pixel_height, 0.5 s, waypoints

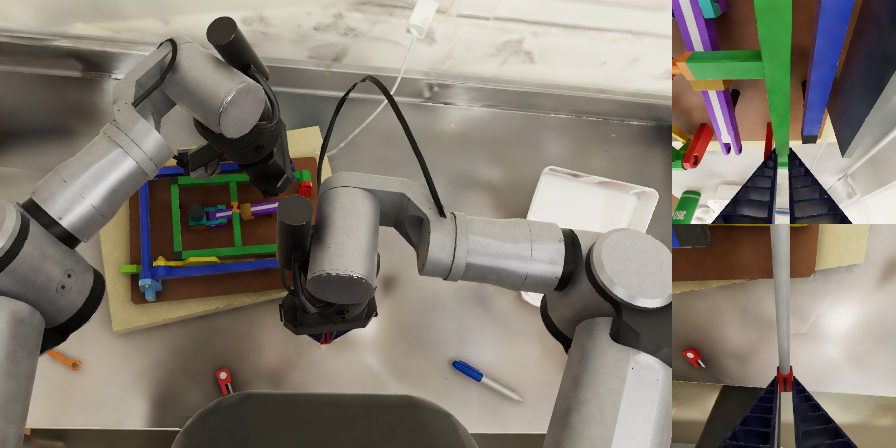R 95 786 101, 2 99 -17, 99 0 14, 15. L 39 785 348, 35 94 4, -14 0 99, 12. Camera 878, 13 94 32, 99 -14 0

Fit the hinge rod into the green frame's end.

R324328093500501500485 L291175094501501501488
